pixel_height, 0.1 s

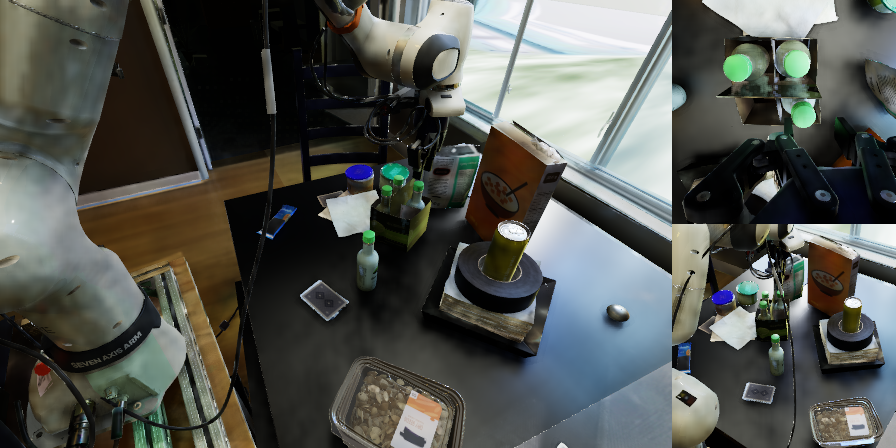R 200 427 691, -1 100 2, 66 -1 76, 42. Camera 627, -1 65 76, 100 2 0

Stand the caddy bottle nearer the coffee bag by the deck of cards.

R421173193497501500500
